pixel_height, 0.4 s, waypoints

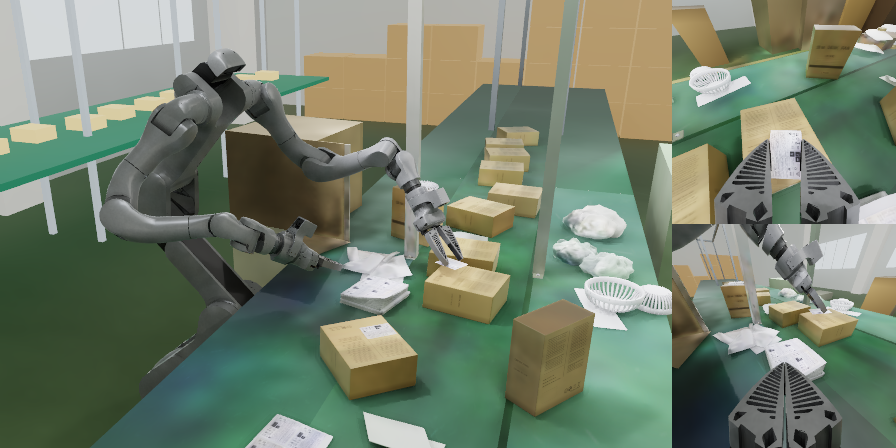R 6 758 1708, 71 50 50, 57 1 -82, 0. L 352 752 1757, 44 73 -52, -76 0 -65, 54. Camera 893, 0 34 94, 100 0 0

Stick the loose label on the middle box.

R348273107498495501500 L459259134501494501497
